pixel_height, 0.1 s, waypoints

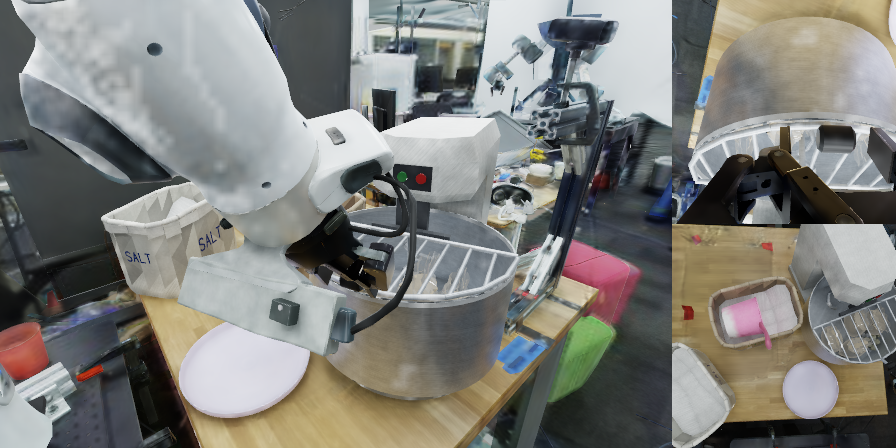R 7 225 338, 29 81 51, -88 2 48, 60. Camera 508, -2 40 92, 100 4 0

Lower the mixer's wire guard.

R324248342501501500501
